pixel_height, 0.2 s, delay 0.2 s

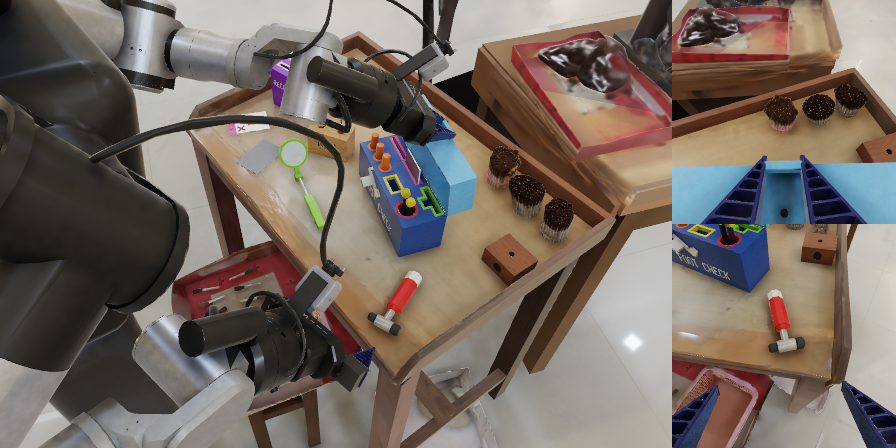R 6 746 401, 55 60 58, 73 -1 -68, 103. L 182 671 731, 80 53 26, 31 0 -95, 30. Camera 853, 0 79 62, 100 0 0

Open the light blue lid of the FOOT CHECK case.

L468134154500500500496
